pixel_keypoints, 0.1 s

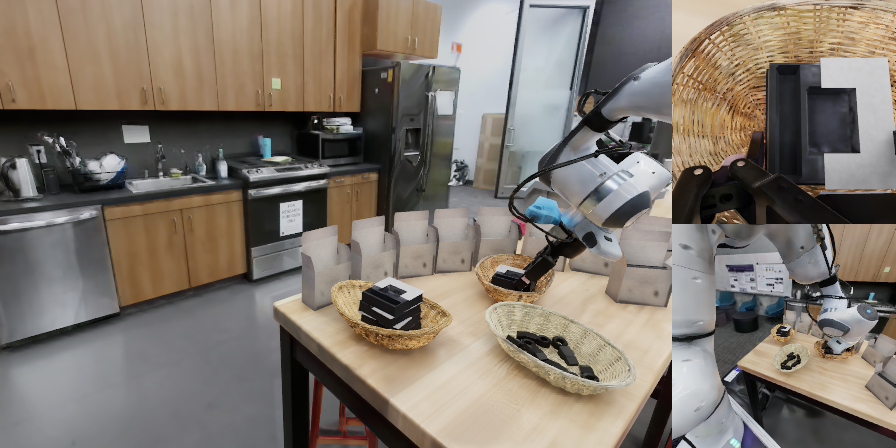R 430 131 859, -43 70 57, 61 -24 76, 88. Camera 423, 1 -95 -31

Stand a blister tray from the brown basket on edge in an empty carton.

R724532499679595503688572496
